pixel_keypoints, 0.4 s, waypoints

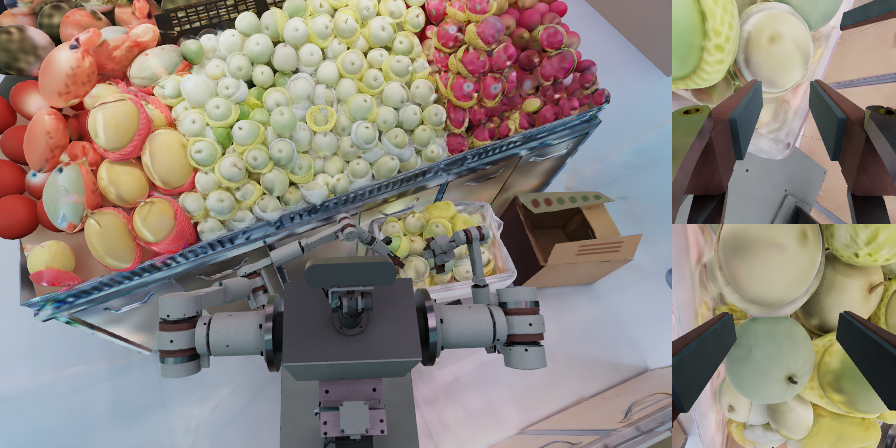R 351 131 1507, -7 28 96, -27 -93 26, 70. L 228 144 1487, 64 49 59, 51 30 -80, 34. Camera 2222, -2 -46 -89

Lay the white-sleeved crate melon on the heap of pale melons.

R604547500598575500589536501 L543536500565561503557555497
